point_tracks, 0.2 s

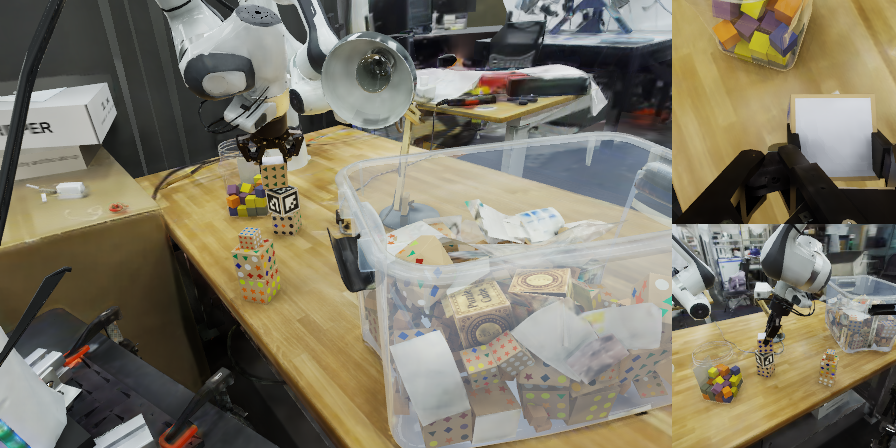R -142 -131 917, -5 58 82, 98 -15 17, 49. Camera 490, -7 -88 -48
0: (268.7, 124.8, 0.820)
1: (257.7, 167.9, 0.912)
2: (288.4, 164.1, 0.923)

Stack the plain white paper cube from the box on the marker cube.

0: (274.0, 129.8, 0.834)
1: (272.3, 169.9, 0.931)
2: (285.0, 168.3, 0.935)
